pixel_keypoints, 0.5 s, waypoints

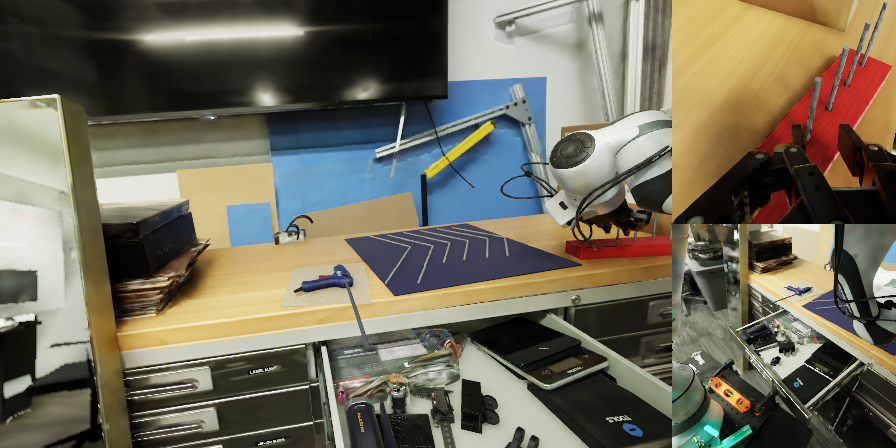R 646 11 750, 72 40 57, 56 14 -81, 28. Camera 298, -7 -97 -23

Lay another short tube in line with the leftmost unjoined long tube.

R766479521768509516790514525
